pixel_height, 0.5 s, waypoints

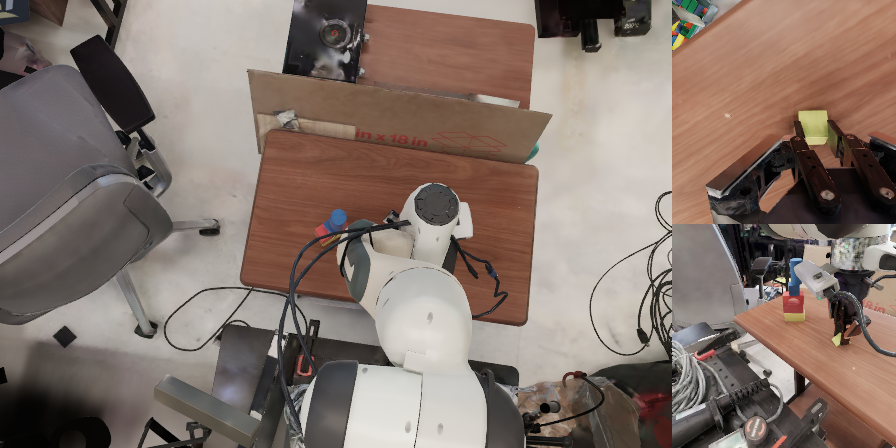R 156 1220 217, 0 100 0, -79 0 62, 29. Camera 1239, 0 98 21, 100 0 0

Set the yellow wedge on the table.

R409242020500500501471
